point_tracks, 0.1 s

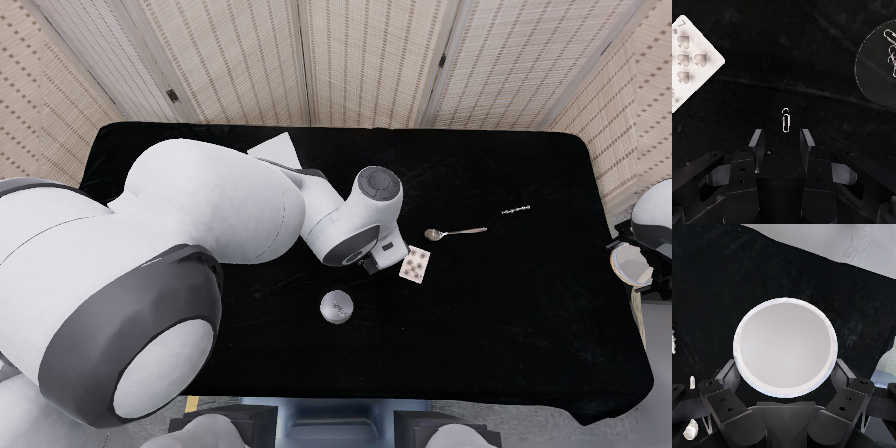R 547 80 677, 1 41 91, 28 87 -40, 81. L 71 73 860, 1 42 91, -88 43 -19, 33. Camera 861, -1 -41 -91
0: (682.9, 243.5, 0.568)
1: (611.8, 242.7, 0.697)
2: (644.2, 292.3, 0.657)
10: (369.5, 235.0, 0.751)
11: (356.0, 259.7, 0.855)
12: (375.4, 249.8, 0.865)

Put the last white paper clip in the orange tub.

0: (682.9, 243.5, 0.568)
1: (617.8, 251.8, 0.690)
2: (637.7, 282.3, 0.665)
10: (368.8, 235.7, 0.750)
11: (355.2, 260.5, 0.853)
12: (374.7, 250.5, 0.864)
